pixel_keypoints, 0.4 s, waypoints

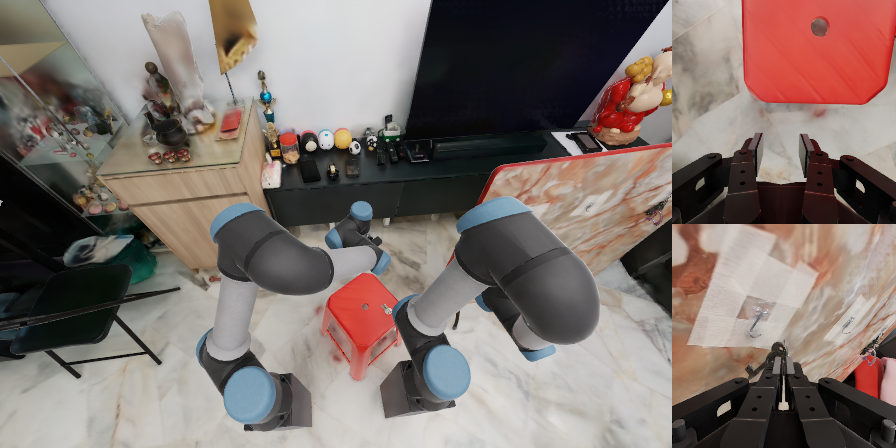R 659 34 863, 65 -42 63, 69 -1 -72, 2. L 95 130 1125, 3 62 79, -80 49 -35, 32. Camera 1173, -3 -62 -79

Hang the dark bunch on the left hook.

R691539507696512502700512510
